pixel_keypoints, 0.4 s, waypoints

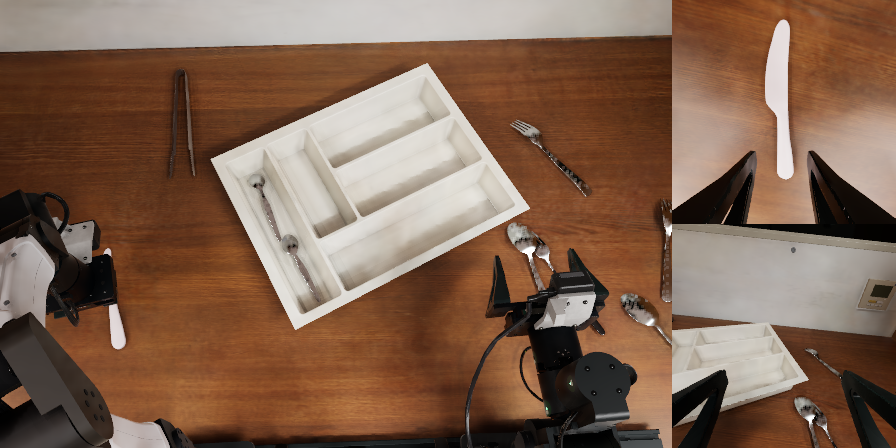R 262 50 733, -7 -89 44, 99 -11 -6, 94. L -364 113 855, -1 34 94, 97 -23 10, 42. Camera 894, 0 -37 -93

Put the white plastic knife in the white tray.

R719691500654563500741550500 L244585541293609535258623535
